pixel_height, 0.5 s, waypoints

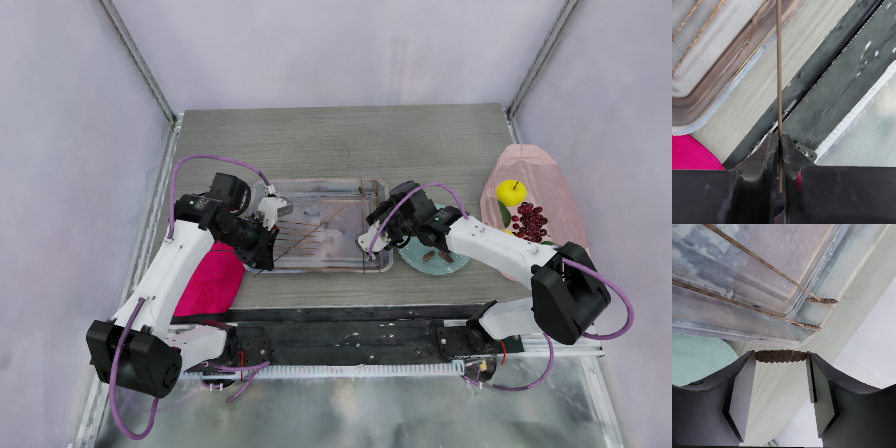R 115 833 470, -48 76 44, -51 -64 57, 43. L -160 774 314, 54 84 7, 65 -36 -68, 2. Camera 941, -1 88 47, 100 1 0

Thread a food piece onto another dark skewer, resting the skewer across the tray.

R378204132517497511499 L276260173501498494498
